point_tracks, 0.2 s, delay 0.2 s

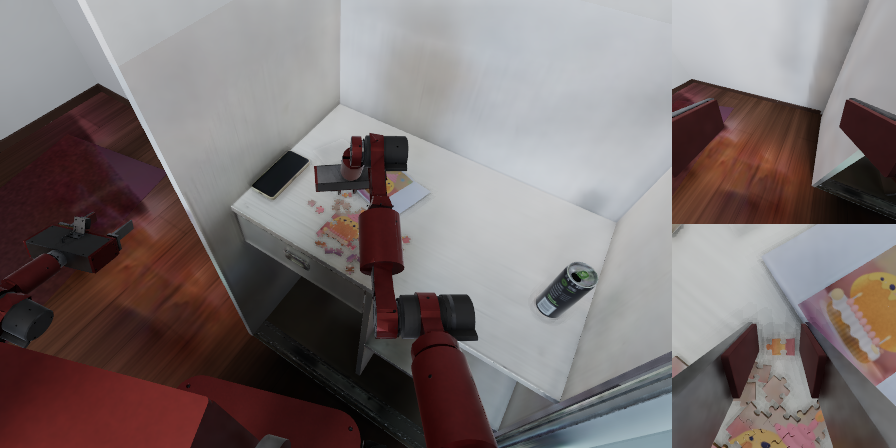R 27 -91 1020, -3 16 99, 100 -7 5, 32. L -535 -3 933, 23 -49 84, 97 20 -16, 92. Camera 802, 0 -58 -81
0: (349.7, 176.0, 0.902)
1: (336.5, 189.4, 1.019)
2: (356.6, 188.1, 1.021)
10: (68.9, 250.6, 0.832)
11: (130.5, 227.5, 0.924)
12: (89.0, 218.2, 0.941)

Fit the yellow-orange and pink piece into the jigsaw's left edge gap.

0: (348.8, 173.9, 0.904)
1: (335.9, 189.7, 1.021)
2: (355.9, 188.5, 1.023)
10: (67.8, 250.1, 0.832)
11: (129.5, 227.0, 0.924)
12: (88.1, 217.7, 0.941)
